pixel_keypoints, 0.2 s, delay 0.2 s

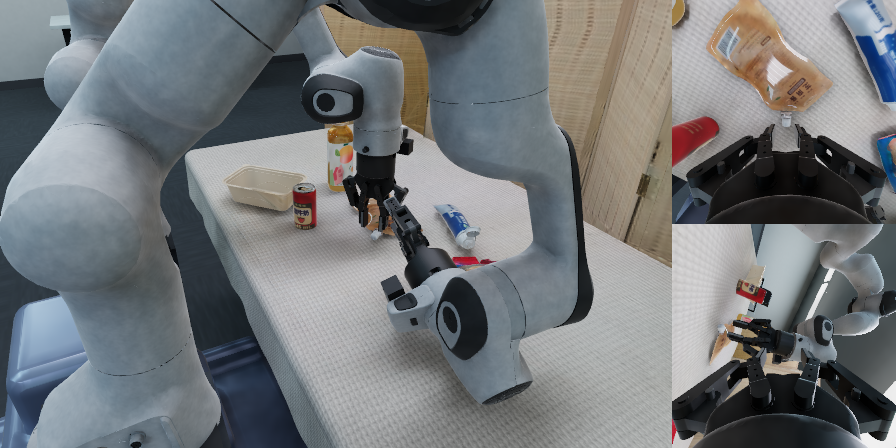R 101 -11 805, -34 -68 66, -27 -60 -76, 55. L 76 -8 975, 0 87 50, 88 24 -42, 32. Camera 526, 0 -87 -50

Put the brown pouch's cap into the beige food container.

R592568500563509498555470502 L540434516551518514526508516
